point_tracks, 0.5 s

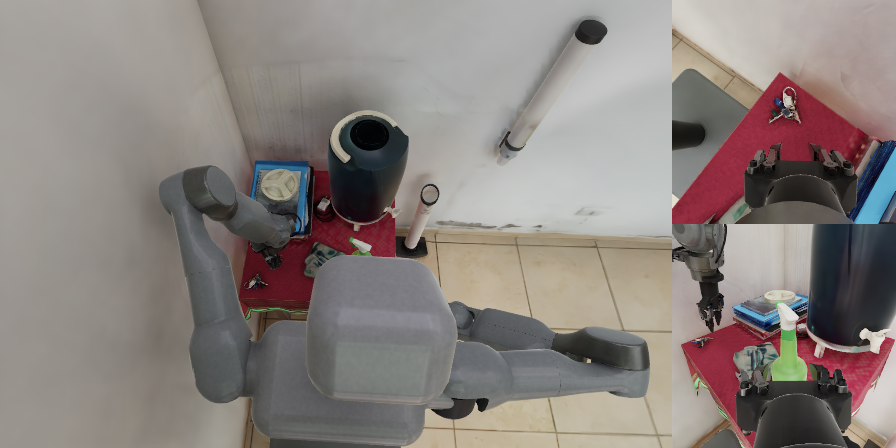R 145 149 1197, -60 -37 70, 73 -61 31, 66. L -242 144 1296, -24 47 85, -55 -79 29, 43. Camera 1305, 0 -44 -90
0: (406.0, 286.4, 1.112)
1: (370.3, 277.0, 1.184)
2: (388.1, 260.4, 1.210)
10: (271.8, 250.3, 1.194)
11: (264.7, 256.8, 1.305)
12: (273.3, 271.2, 1.287)

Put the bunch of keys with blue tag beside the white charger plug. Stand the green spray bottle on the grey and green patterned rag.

0: (401.2, 290.8, 1.133)
1: (366.6, 276.9, 1.198)
2: (385.1, 261.6, 1.222)
10: (264.6, 256.4, 1.196)
11: (257.5, 264.6, 1.304)
12: (265.6, 279.1, 1.282)
